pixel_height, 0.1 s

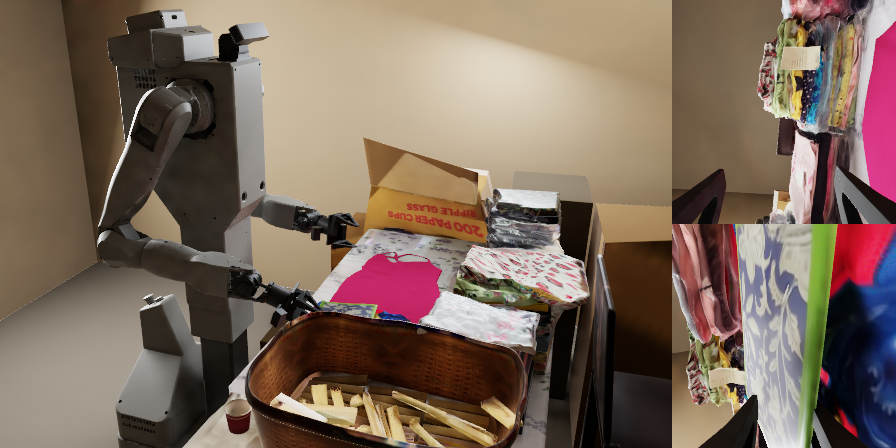R -46 809 1500, 90 37 -21, -36 93 9, 30. L 59 739 1914, 73 2 -68, -8 99 -6, 67. Camera 961, 0 34 94, 100 0 0

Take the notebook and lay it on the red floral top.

R307314154500500501501 L355235223500500500501
